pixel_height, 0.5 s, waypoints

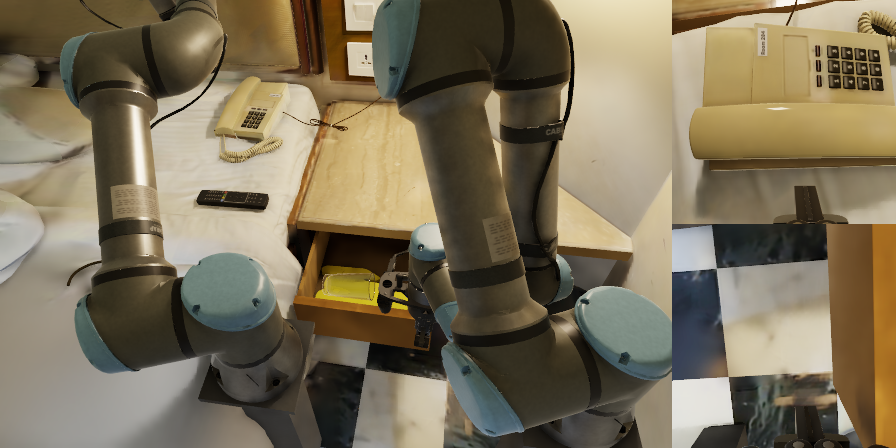R 110 918 489, -2 100 -2, 25 2 97, 0. L -388 644 1167, 36 93 -12, -30 0 -95, 0. Camera 1023, -6 74 67, 100 8 0

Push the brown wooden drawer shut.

R419330097503505498500 L212068380500500500501
